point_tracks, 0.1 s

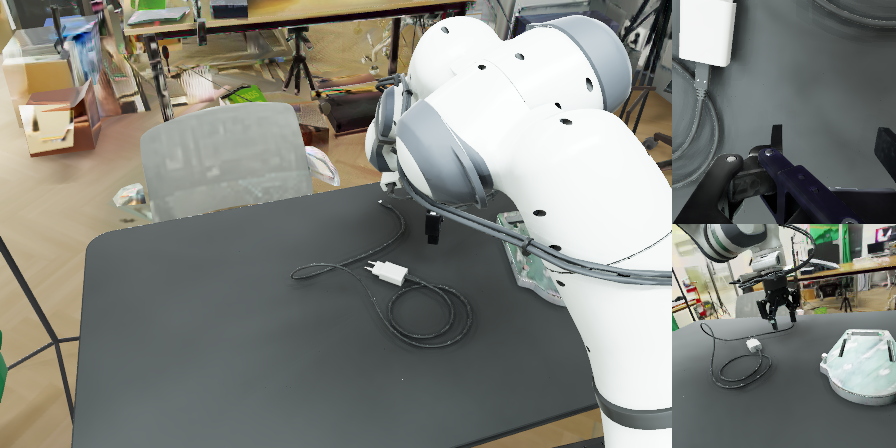R 211 13 1134, 7 77 64, 27 -63 73, 70. Camera 822, 0 -76 -66
0: (438.2, 183.8, 1.058)
1: (432.5, 243.9, 1.101)
2: (438.5, 216.7, 1.167)

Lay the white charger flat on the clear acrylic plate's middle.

0: (424.3, 192.3, 1.031)
1: (413.0, 252.5, 1.078)
2: (425.1, 224.9, 1.141)
